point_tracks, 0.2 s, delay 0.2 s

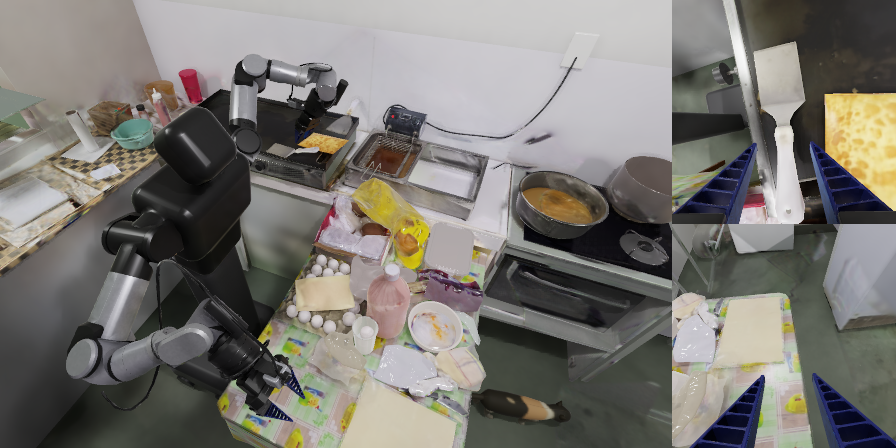R -91 417 786, 70 69 19, -46 64 -62, 51. L -150 -361 1457, -46 50 74, 55 -49 68, 59. Camera 1108, 0 -69 -72
0: (256.7, 375.4, 0.763)
1: (304.0, 392.5, 0.808)
2: (287.3, 422.9, 0.764)
10: (312.0, 117.9, 1.368)
11: (306.1, 135.6, 1.483)
12: (294.5, 141.5, 1.430)

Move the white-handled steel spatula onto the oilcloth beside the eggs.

0: (256.8, 375.3, 0.763)
1: (303.9, 392.7, 0.808)
2: (287.4, 422.6, 0.765)
10: (313.3, 119.7, 1.356)
11: (307.2, 135.3, 1.474)
12: (296.1, 143.2, 1.422)
